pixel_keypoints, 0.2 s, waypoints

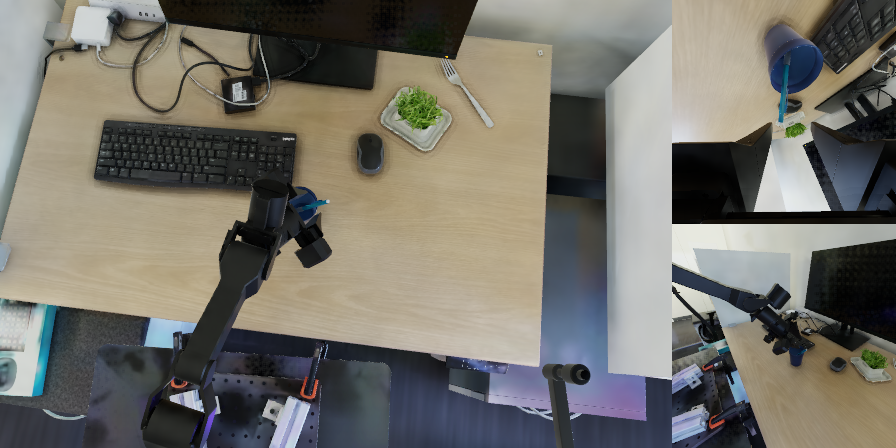R -50 -36 1040, 42 -37 83, -54 -84 -10, 45. Camera 1158, 0 -23 -97

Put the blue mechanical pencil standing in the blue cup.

R433514461476496465459457465
